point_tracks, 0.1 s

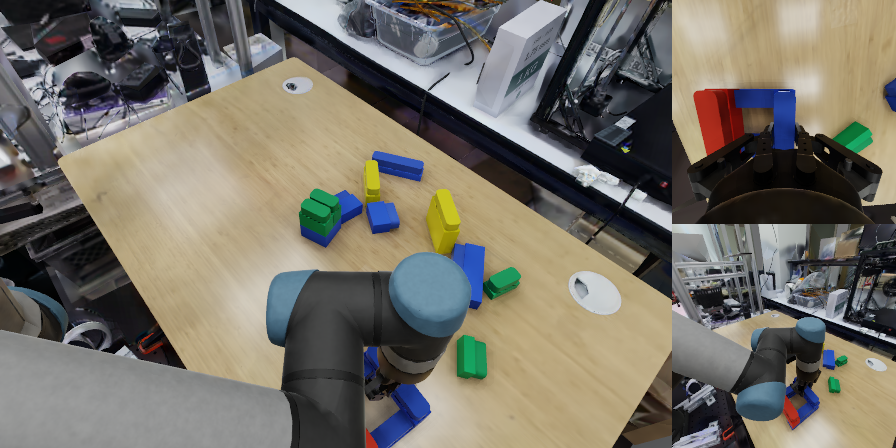R 92 238 590, 1 61 79, 82 -45 35, 29. Camera 671, 0 -61 -79
0: (406.8, 352.3, 0.496)
1: (383.4, 389.7, 0.582)
2: (408.2, 370.7, 0.599)

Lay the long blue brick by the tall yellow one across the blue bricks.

0: (405.9, 354.5, 0.502)
1: (389.6, 385.5, 0.593)
2: (399.8, 377.7, 0.600)
